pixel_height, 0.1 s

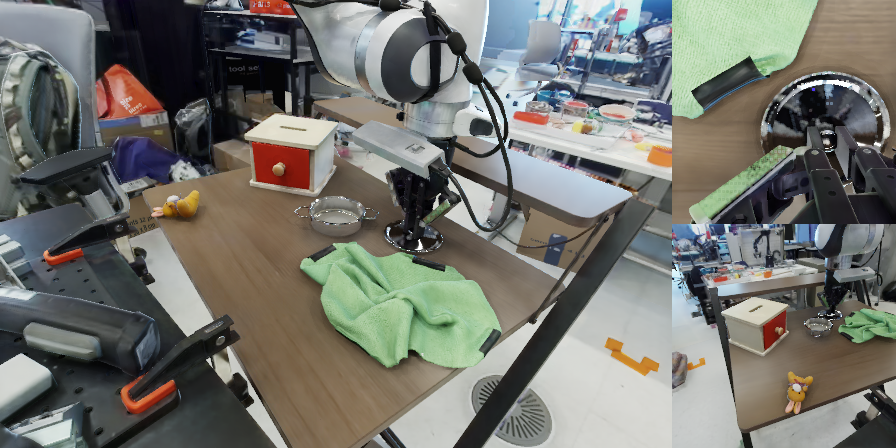R 144 333 532, 0 100 0, -62 0 79, 17. Camera 355, 2 53 85, 100 -4 0

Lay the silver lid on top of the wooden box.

R415184100500493500483
